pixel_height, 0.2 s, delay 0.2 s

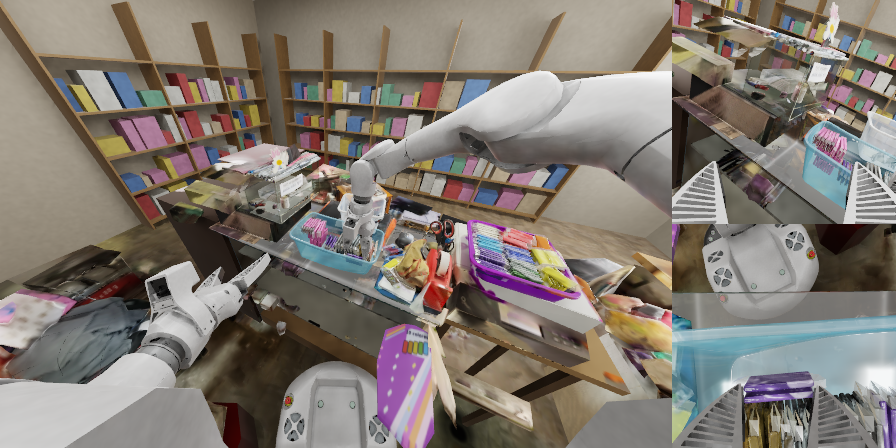R 86 537 527, 0 100 0, -89 0 46, 64. L -229 385 335, 1 33 95, 95 -31 10, 119. Base. Camera 593, 1 60 80, 100 -2 0

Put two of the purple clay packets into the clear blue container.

R356256048500500500496 L244265208500500500499 B500500500
